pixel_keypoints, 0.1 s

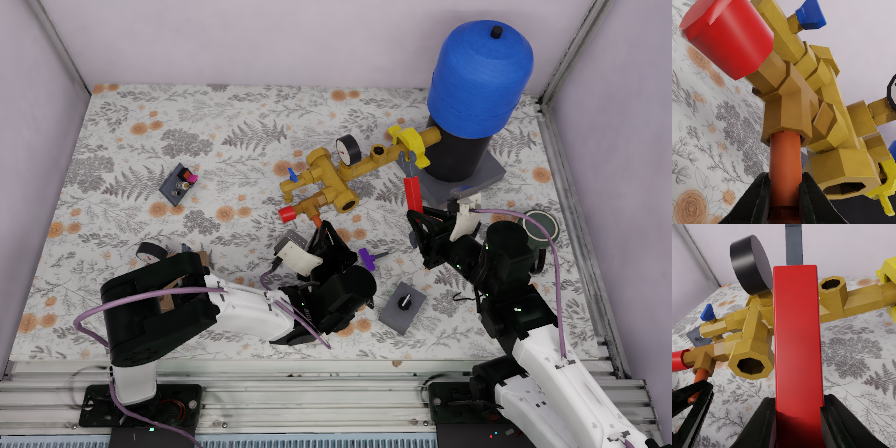R 140 -16 855, -58 -59 57, 80 -28 53, 18. L -23 9 921, -8 -79 61, 54 -55 -64, 13. Camera 956, 4 -49 -87

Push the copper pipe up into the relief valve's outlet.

R633552500578489505586484494 L493597499492508504487517495
